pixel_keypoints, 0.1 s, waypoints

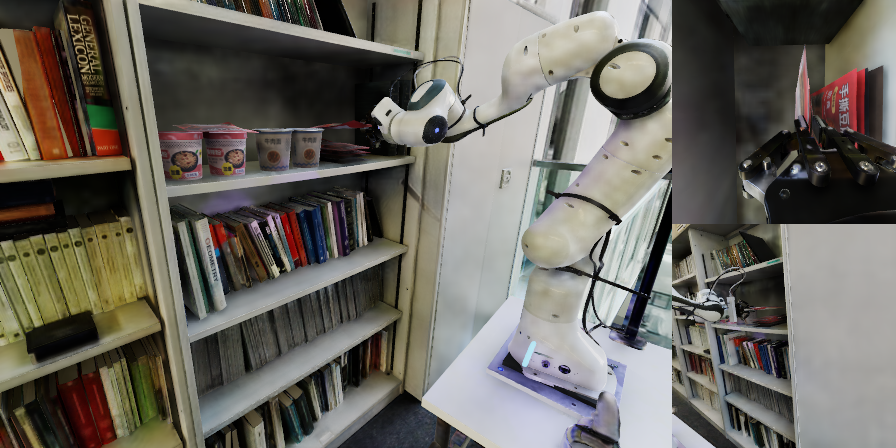R 92 -323 1093, -43 -29 86, 2 95 32, 16. Camera 601, 1 -95 -31

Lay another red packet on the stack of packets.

R545369504525360505525372502
